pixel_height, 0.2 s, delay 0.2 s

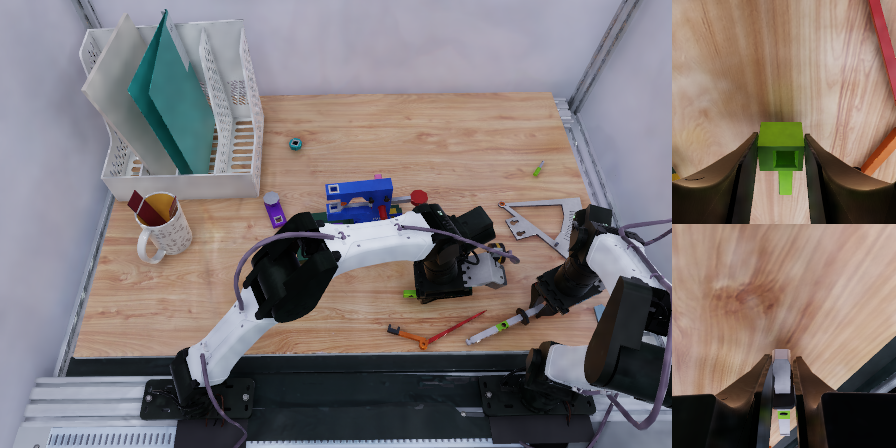R 393 895 364, 8 100 4, 40 0 -92, 12. L 174 889 396, 26 97 0, -1 0 -100, 28. Camera 920, -1 85 53, 100 1 0

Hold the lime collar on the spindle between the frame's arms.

R540308026500500500488 L425294016500499501472
